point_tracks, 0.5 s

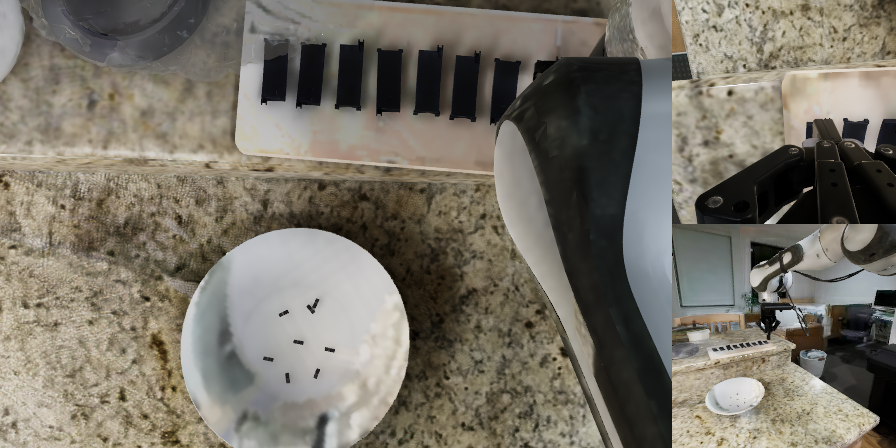R 197 -79 646, 2 13 99, -99 -12 4, 2. Camera 803, -1 -12 -99
0: (648.6, 71.1, 0.527)
1: (608.9, 121.6, 0.645)
2: (580.2, 118.2, 0.646)

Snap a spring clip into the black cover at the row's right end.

0: (648.9, 66.8, 0.533)
1: (606.9, 115.8, 0.652)
2: (580.3, 113.1, 0.652)
